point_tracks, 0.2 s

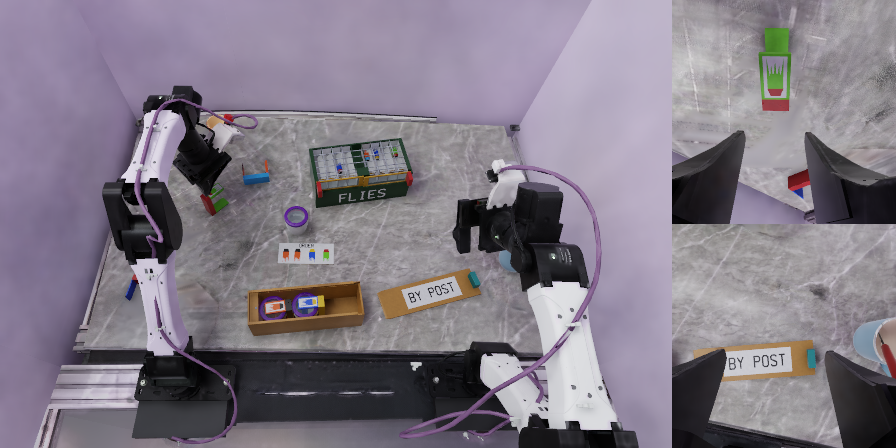R 283 9 844, -16 -32 93, 98 -15 12, 84. L -327 -97 1025, 10 40 91, 74 58 -33, 50. Camera 965, 2 -51 -86
0: (510.1, 251.7, 0.732)
1: (452.6, 232.7, 0.838)
2: (501.8, 224.7, 0.850)
10: (179.8, 157.6, 0.916)
11: (210.6, 192.3, 1.014)
12: (192.3, 176.4, 1.037)

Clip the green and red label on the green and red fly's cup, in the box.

0: (510.0, 251.7, 0.732)
1: (452.5, 232.7, 0.837)
2: (501.7, 224.7, 0.850)
10: (182.2, 162.4, 0.931)
11: (212.2, 195.9, 1.029)
12: (194.2, 180.1, 1.052)
